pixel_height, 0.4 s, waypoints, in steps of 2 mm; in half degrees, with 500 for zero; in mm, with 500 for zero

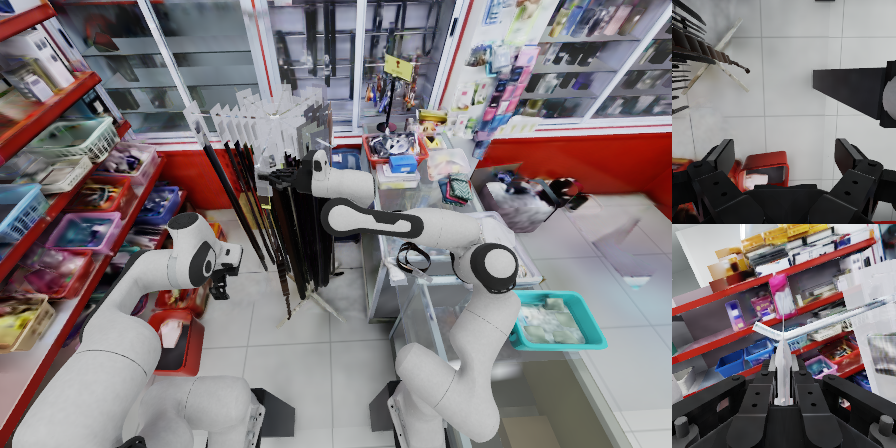R -220 530 611, -98 1 18, 17 33 93, 9. L -365 812 395, 1 100 -2, 4 -3 -100, 85. Camera 1125, -1 78 62, 100 1 0

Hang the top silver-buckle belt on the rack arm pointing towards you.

R265174296526498500491
